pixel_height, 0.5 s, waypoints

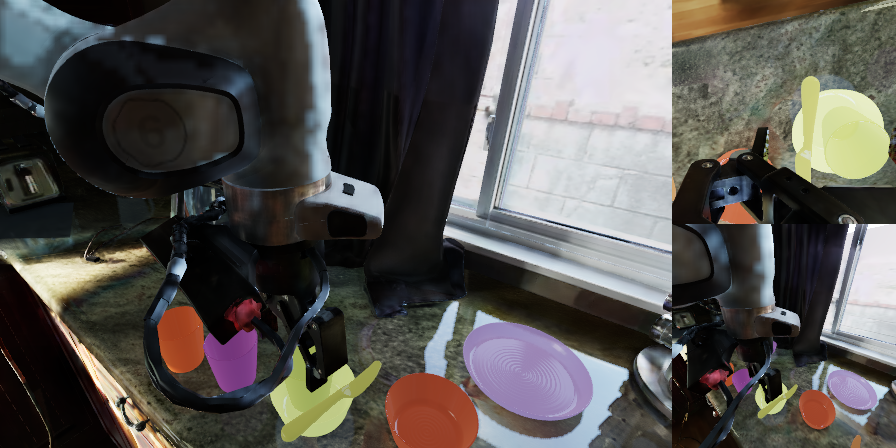R -49 317 285, 0 100 0, -65 0 76, 88. Camera 491, 0 47 88, 100 0 0

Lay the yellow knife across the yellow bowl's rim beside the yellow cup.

done
